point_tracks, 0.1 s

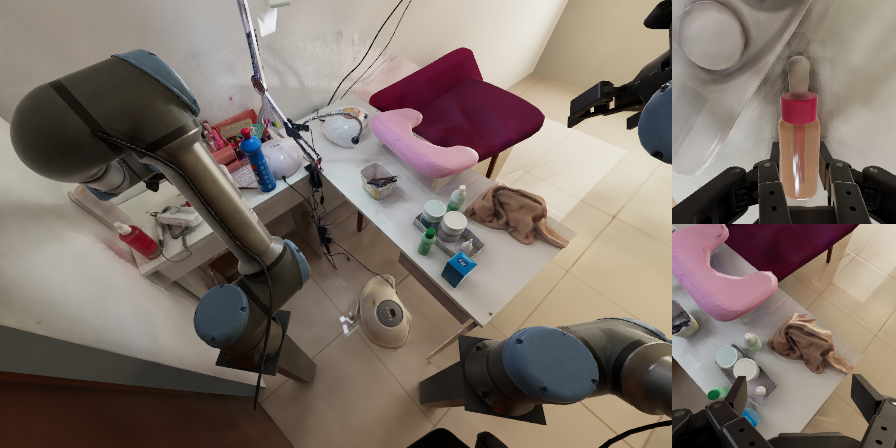R 469 -180 481, 15 10 98, 98 9 -16, 87. L -515 -95 1029, 23 56 79, -38 -70 60, 32. Camera 763, -8 -57 -82
0: (669.6, 82.4, 0.363)
1: (564.3, 122.9, 0.490)
2: (632.2, 124.7, 0.473)
10: (179.9, 177.3, 0.934)
11: (201.1, 194.9, 1.045)
12: (202.2, 203.7, 1.014)

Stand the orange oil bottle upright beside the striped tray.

0: (669.6, 82.4, 0.363)
1: (564.3, 122.9, 0.490)
2: (632.3, 124.7, 0.473)
10: (179.5, 177.3, 0.932)
11: (201.1, 197.6, 1.034)
12: (201.5, 200.9, 1.022)
